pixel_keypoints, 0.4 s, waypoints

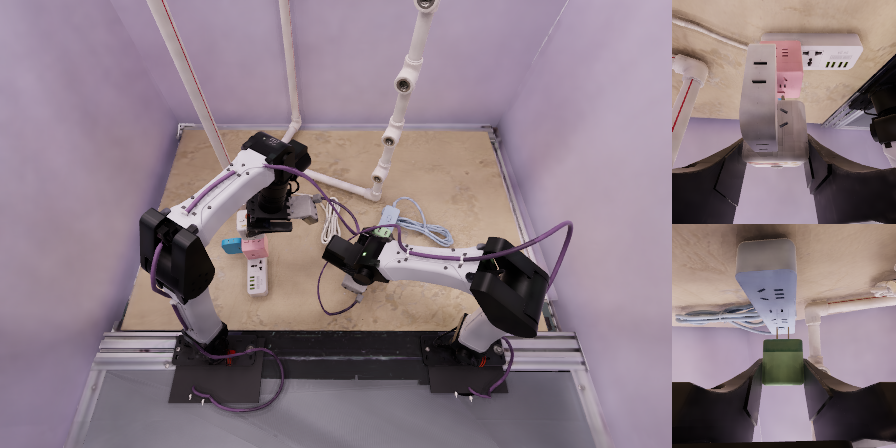R 118 30 844, 24 -22 95, -89 -44 12, 41. L -203 -2 780, -26 49 83, 13 87 -48, 58. Camera 855, 0 -48 -88

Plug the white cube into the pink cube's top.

R543543507550524510543520504 L420457501417509513417490488
